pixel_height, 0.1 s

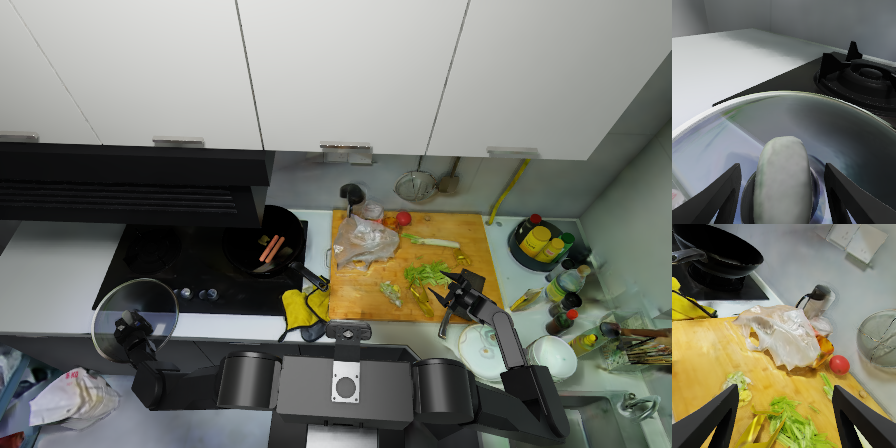R 346 1127 566, -66 26 70, 59 -40 71, 63. L -720 1345 518, -59 20 78, 79 -7 61, 57. Camera 1368, 1 82 57, 100 -2 0

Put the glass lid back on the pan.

R437281241500500500501 L129318024501500500457
